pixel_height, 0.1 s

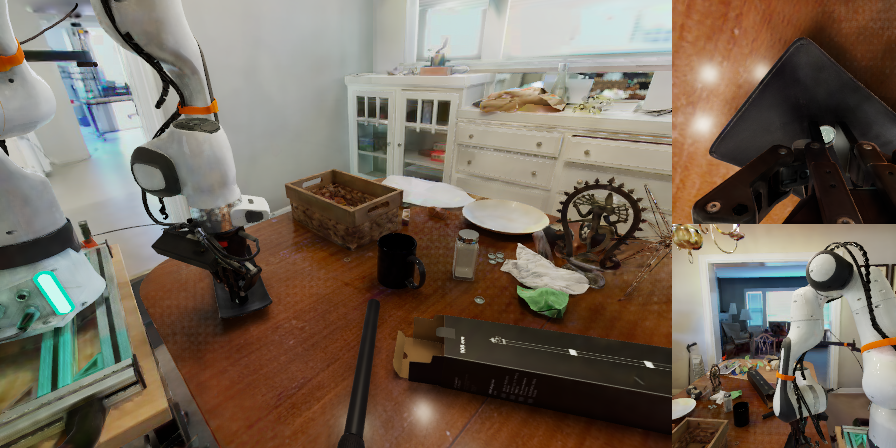R -221 425 529, 0 100 0, -88 0 47, 16. Camera 454, -3 46 89, 100 6 0

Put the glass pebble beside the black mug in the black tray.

R246273085500499501518
